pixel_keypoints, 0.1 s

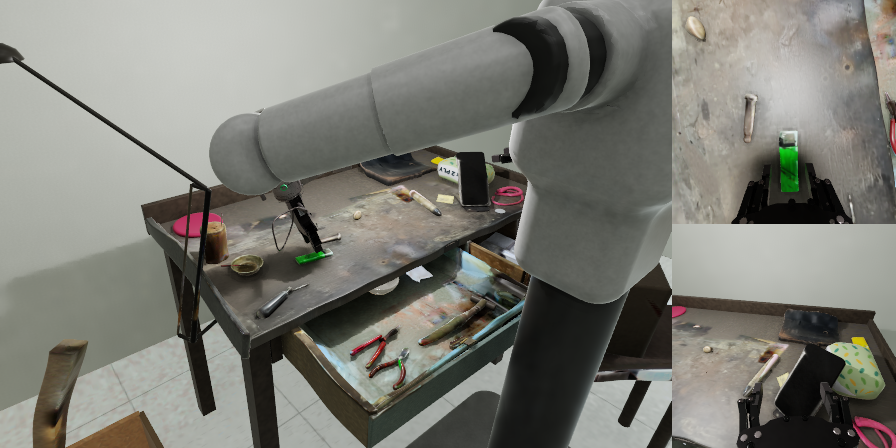R 422 -175 1105, -74 -4 67, 64 -36 68, 70. L -53 40 971, 30 75 60, 48 42 -77, 41. Camera 542, 0 -88 -48

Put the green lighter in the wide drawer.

L459477510484549506472529511
